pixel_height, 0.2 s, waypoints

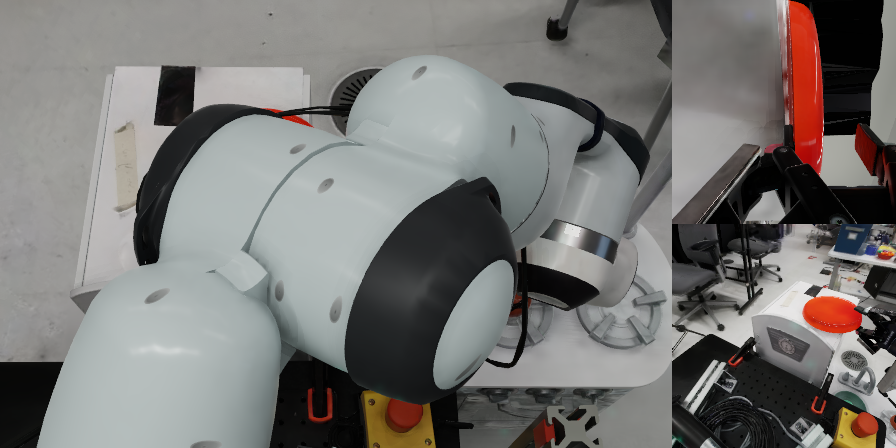R -21 776 424, -93 3 36, -2 -100 4, 50. Camera 808, 0 90 43, 100 0 0

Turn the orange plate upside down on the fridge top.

R350194012502500496501
